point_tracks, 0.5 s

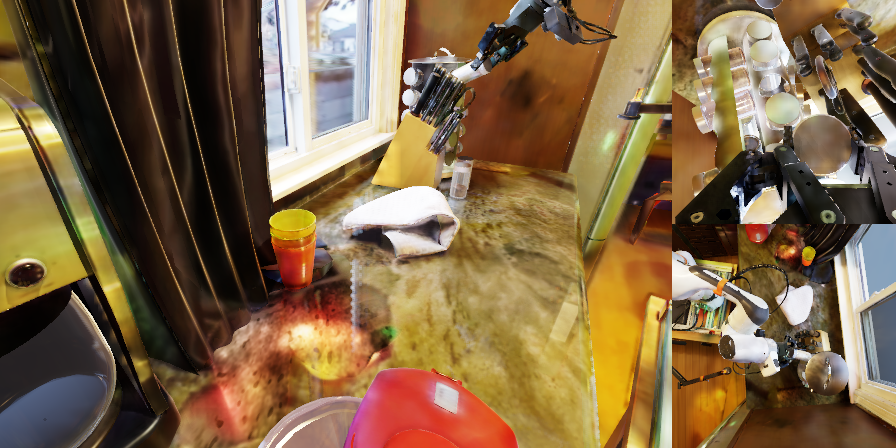R 364 -393 822, -45 52 72, -82 8 -57, 44. Camera 376, -1 -88 -48
0: (522.9, 20.3, 0.735)
1: (488.6, 69.3, 0.840)
2: (474.0, 64.3, 0.804)

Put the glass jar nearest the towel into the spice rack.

0: (516.3, 22.7, 0.750)
1: (479.3, 68.5, 0.847)
2: (473.7, 66.9, 0.834)
